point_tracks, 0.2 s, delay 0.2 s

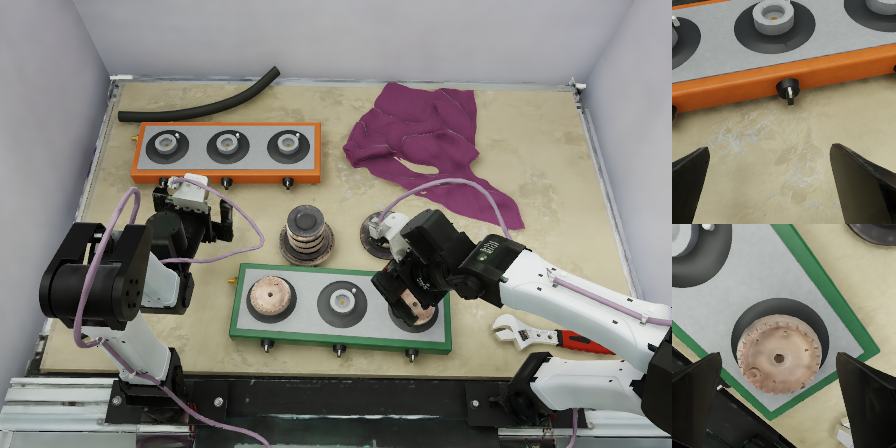R 132 120 925, -37 15 92, 68 -63 37, 86. L -256 -40 1044, 14 -74 66, 98 18 -1, 88. Camera 962, 1 -49 -87
0: (450.9, 290.3, 0.814)
1: (392.4, 313.8, 0.905)
2: (430.5, 272.2, 0.945)
10: (186.3, 250.8, 0.965)
11: (233.1, 208.8, 1.044)
12: (179.2, 199.1, 1.045)

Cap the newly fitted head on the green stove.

0: (439.0, 259.5, 0.817)
1: (379.6, 280.2, 0.909)
2: (422.3, 242.8, 0.947)
10: (186.3, 250.7, 0.965)
11: (233.1, 208.7, 1.044)
12: (179.2, 199.0, 1.044)
